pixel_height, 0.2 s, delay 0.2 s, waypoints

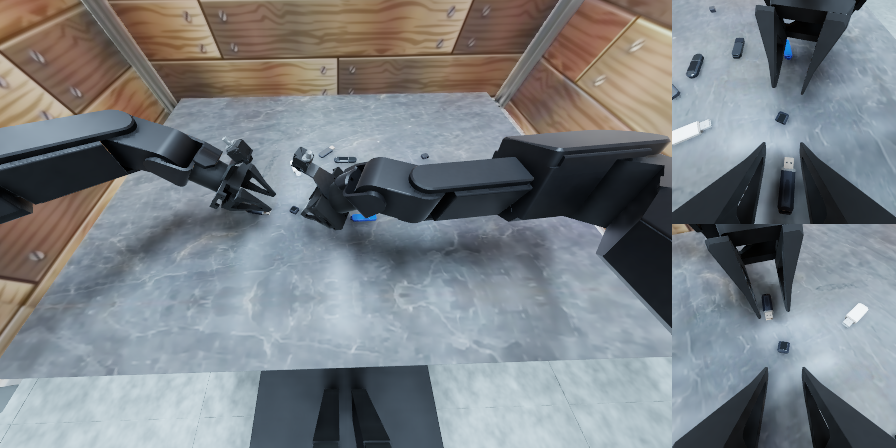R -57 330 229, -69 68 25, 35 1 94, 39. L -150 327 245, 73 68 -5, -7 0 -100, 38. Base. Camera 367, -1 87 49, 100 1 0

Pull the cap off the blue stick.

R330210041501489502506 L295201041500497500507 B500500500
